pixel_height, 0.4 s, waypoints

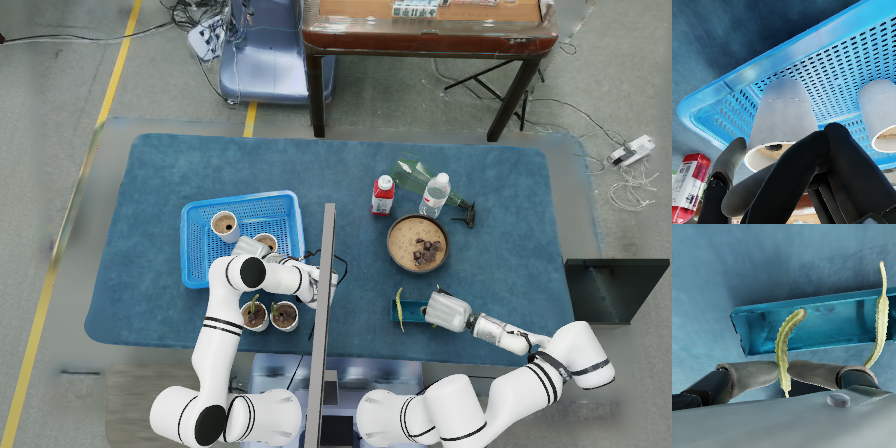R 260 1222 254, 5 95 30, -98 0 18, 6, tips -4 102 108, -18 106 142, -21 81 87, -36 80 73, -52 81 66. L -219 1171 396, 18 87 46, -93 1 36, 70, tips 5 79 136, 16 140 148, 23 71 93, 31 80 72, 46 87 62. Camera 1314, -1 93 38, 100 2 0

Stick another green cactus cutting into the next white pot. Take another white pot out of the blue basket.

R420285144467540533496t500500500l500500500 L265235202510534523474
